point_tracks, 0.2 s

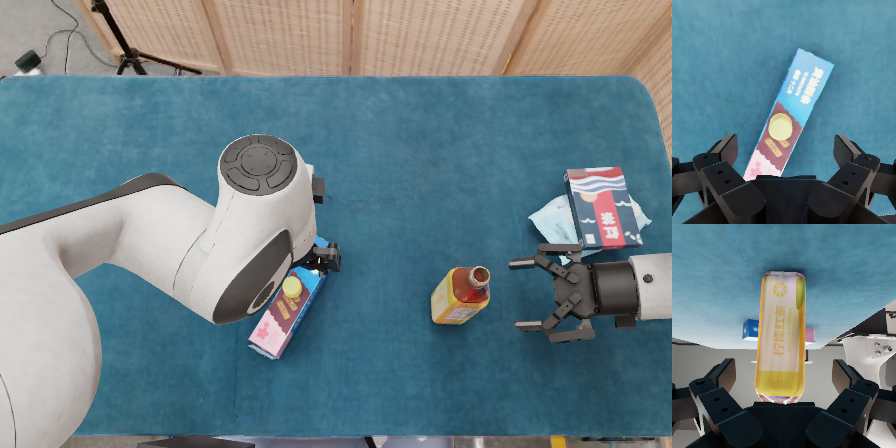R 276 108 738, -90 12 41, -4 93 -37, 85. L -67 66 736, 1 37 93, 99 10 -5, 85. Camera 855, 0 -37 -93
0: (605.1, 289.3, 0.688)
1: (513.1, 262.0, 0.757)
2: (519.9, 329.1, 0.719)
10: (283.9, 240.7, 0.624)
11: (326.4, 270.5, 0.733)
12: (258.4, 263.5, 0.738)

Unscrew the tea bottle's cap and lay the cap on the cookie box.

done
